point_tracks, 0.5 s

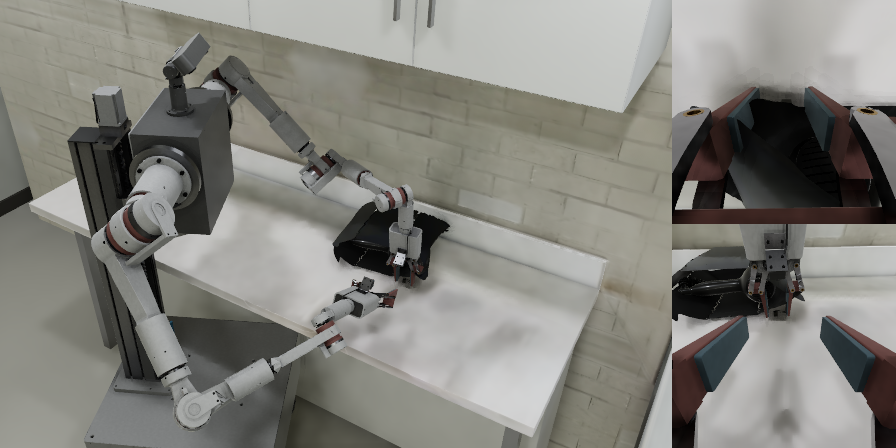R 126 172 1836, 51 -14 85, 84 32 -45, 63. L 200 159 2001, 5 76 65, -90 -25 36, 40. Camera 1290, 0 -83 -56
0: (361.8, 298.9, 1.734)
1: (369.9, 282.7, 1.855)
2: (396.9, 293.9, 1.817)
10: (405.3, 248.5, 1.923)
11: (395.2, 275.8, 2.012)
12: (414.4, 281.6, 1.990)

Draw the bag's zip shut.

0: (361.8, 298.9, 1.734)
1: (369.8, 282.7, 1.855)
2: (397.1, 294.0, 1.817)
10: (403.7, 247.8, 1.926)
11: (400.0, 277.0, 2.008)
12: (406.4, 278.9, 2.001)
